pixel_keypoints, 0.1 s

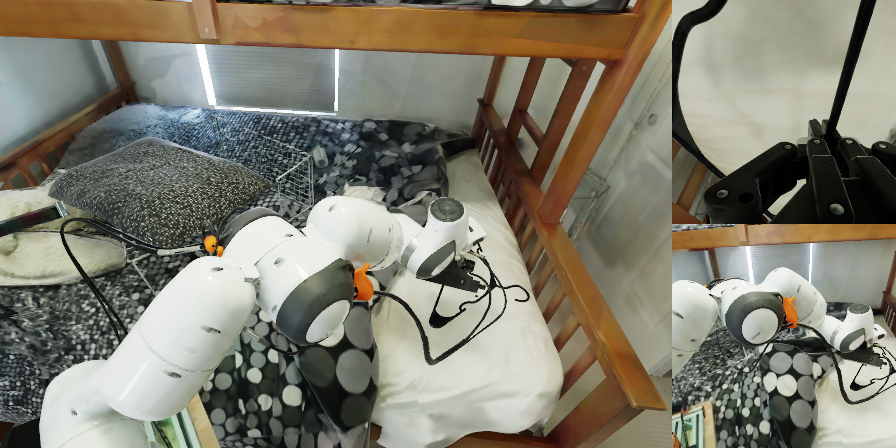R 327 138 1022, 28 50 82, -89 -19 42, 7. Camera 906, 0 -76 -65

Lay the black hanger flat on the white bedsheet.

R612557535617581534611580531
